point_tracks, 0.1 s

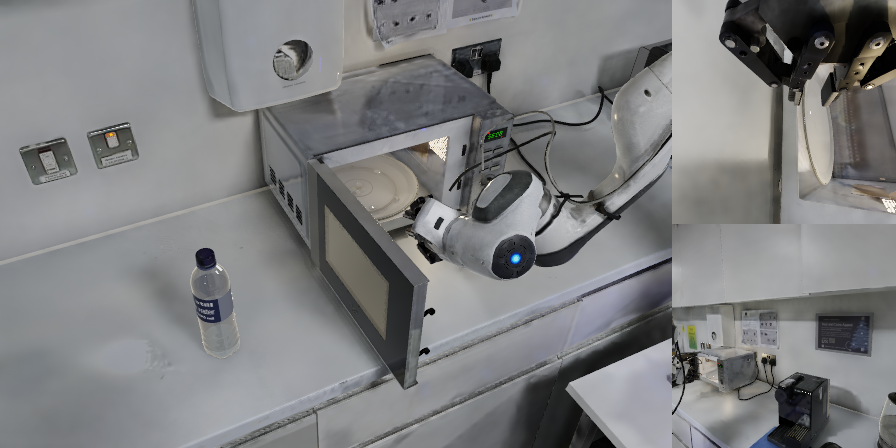R 147 -3 1235, -34 -15 93, -20 -95 -23, 28. Camera 877, -1 -77 -63
0: (441.5, 232.8, 1.124)
1: (413.3, 234.2, 1.241)
2: (409.1, 210.9, 1.230)

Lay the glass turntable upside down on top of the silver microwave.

0: (430.4, 235.0, 1.146)
1: (402.0, 236.9, 1.262)
2: (397.7, 214.2, 1.251)
